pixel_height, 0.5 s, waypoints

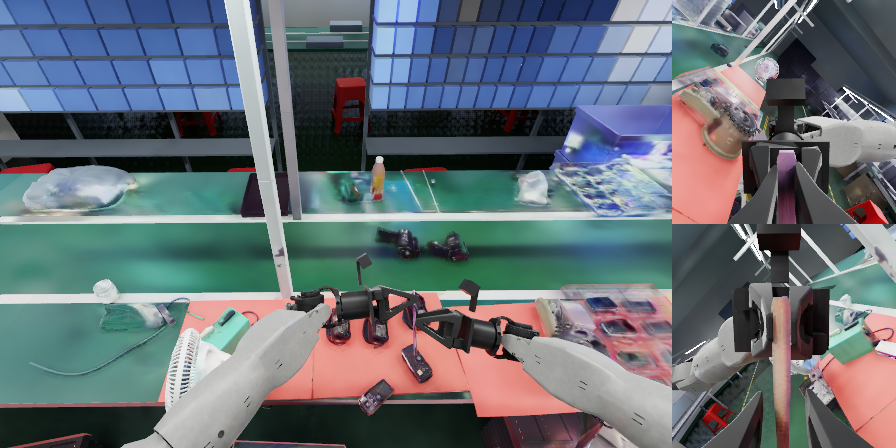R 172 604 388, -98 -14 15, 1 71 71, 27. L 153 572 419, 99 -7 7, 0 -70 -71, 10. Base. Camera 868, 0 66 76, 100 0 0

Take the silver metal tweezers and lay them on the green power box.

R430333246510489489541 L387303276496499514490 B500500500
